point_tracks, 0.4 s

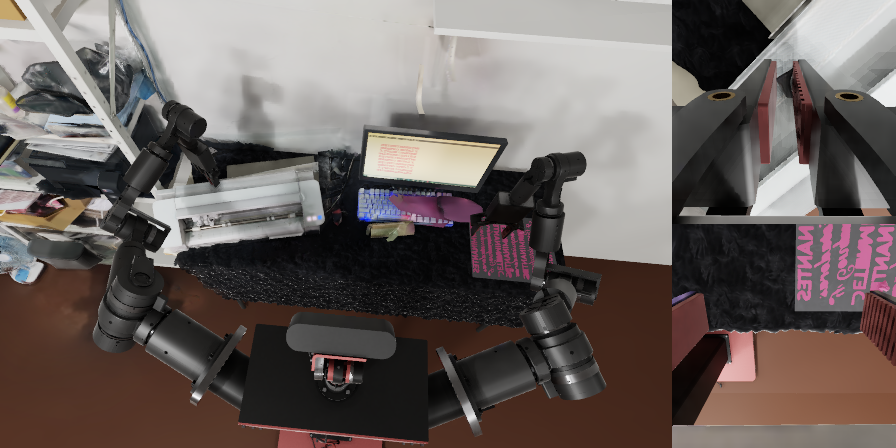R 471 33 1277, -3 45 89, 100 9 -2, 86. L -414 -145 1391, 3 41 91, 82 52 -26, 9. Camera 1352, 2 -46 -89
0: (502.1, 216.6, 1.170)
1: (470.2, 232.9, 1.278)
2: (504.2, 236.1, 1.276)
10: (202.6, 162.0, 1.282)
11: (217.2, 183.5, 1.387)
12: (210.8, 179.3, 1.395)

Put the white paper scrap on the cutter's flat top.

10: (203.1, 162.8, 1.286)
11: (217.0, 183.8, 1.392)
12: (211.8, 180.4, 1.398)
